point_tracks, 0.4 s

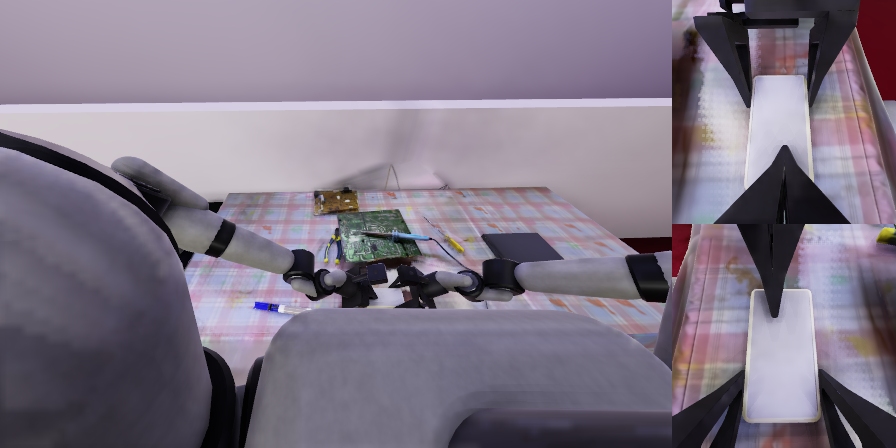R 168 209 535, -71 49 51, 1 -72 70, 58. L 104 203 522, 75 48 46, -2 71 -70, 0. Base. Camera 547, 0 -70 -72
0: (436.4, 283.7, 0.474)
1: (398.2, 311.9, 0.507)
2: (392.3, 284.5, 0.562)
10: (341.9, 282.8, 0.466)
11: (374.0, 300.7, 0.515)
12: (373.1, 293.6, 0.529)
base: (0.000, 0.000, 0.000)

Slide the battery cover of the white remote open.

0: (436.6, 284.2, 0.474)
1: (397.7, 309.1, 0.514)
2: (393.2, 287.7, 0.557)
10: (335.3, 282.5, 0.467)
11: (368.1, 300.1, 0.516)
12: (367.4, 293.0, 0.530)
